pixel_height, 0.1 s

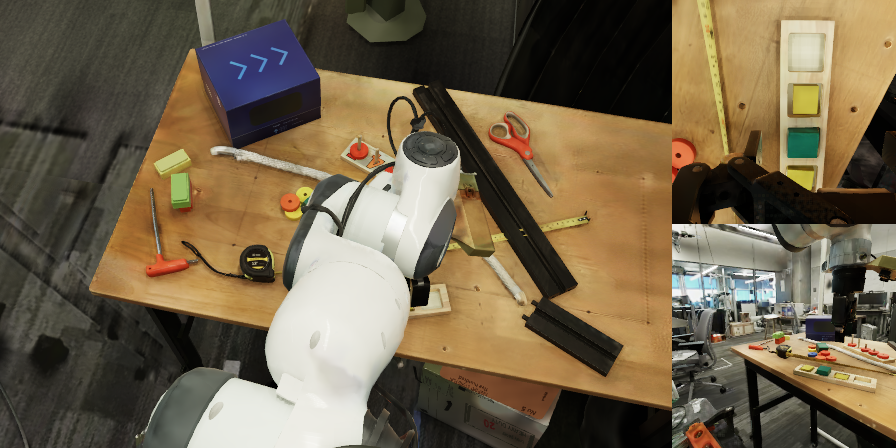R 110 1073 530, 0 100 0, 12 0 -99, 82. Camera 1188, -1 86 51, 100 1 0

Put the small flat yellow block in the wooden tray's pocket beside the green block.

done
